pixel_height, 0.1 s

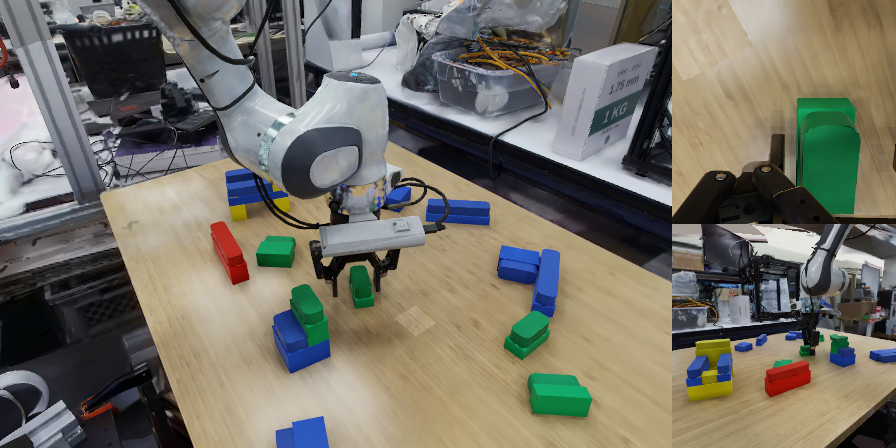R 10 490 540, -2 100 0, -99 -2 -14, 65. Camera 512, -3 56 83, 100 5 0

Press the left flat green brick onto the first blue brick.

R360288016500500499460
